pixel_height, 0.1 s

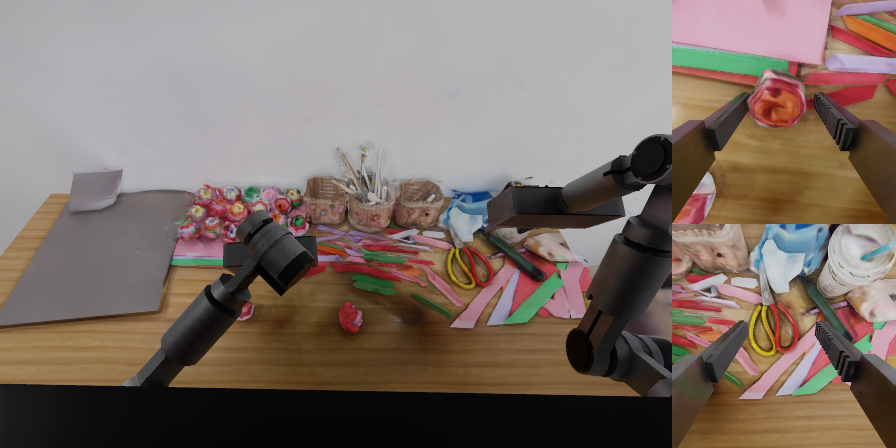R 340 487 395, 1 90 43, 100 0 -2, 57. L -114 615 381, -3 93 37, 99 -1 11, 53. Base. Head 0 50. Camera 653, 1 77 64, 100 -1 0

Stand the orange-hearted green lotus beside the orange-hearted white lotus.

R506229167500500500499 L282269036500500500499 B500500500 E500499
